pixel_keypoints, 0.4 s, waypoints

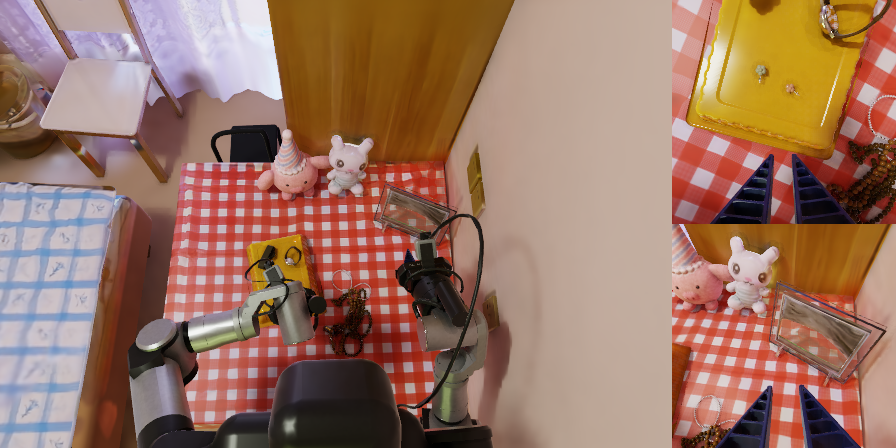R 187 64 1144, -14 -54 83, 98 -18 5, 24. L -109 212 1246, -9 8 99, 87 -49 12, 17. Camera 1334, -1 -38 -93

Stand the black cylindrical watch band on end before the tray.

R592587500569542500585537500 L467652483474644485462665480
